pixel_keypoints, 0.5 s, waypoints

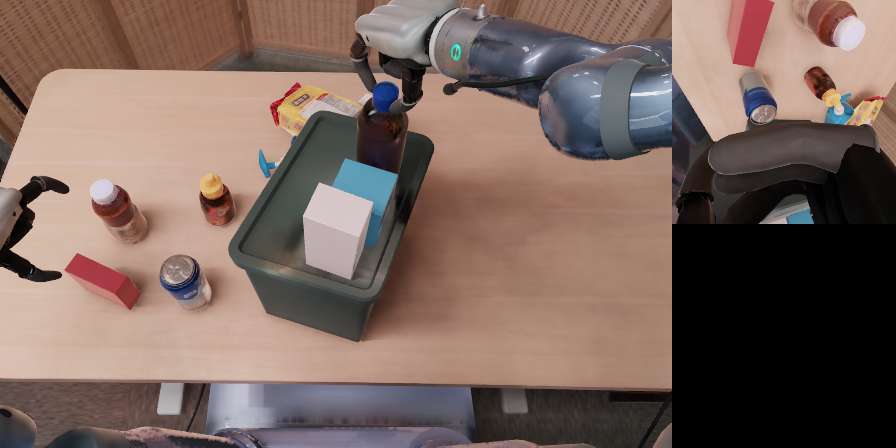R 56 -147 582, -22 62 75, -65 -67 36, 28, tips -25 95 110, -45 123 133, -46 75 91, -54 66 71, -70 67 55. L -371 12 673, 47 14 87, 1 -99 15, 100, tips -2 66 138, 8 157 138, 18 75 88, 38 80 89, 57 85 83. Camera 860, 0 -48 -87

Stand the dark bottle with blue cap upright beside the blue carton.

R578176515550328521538314504t500500500i500500500 Lr500500500
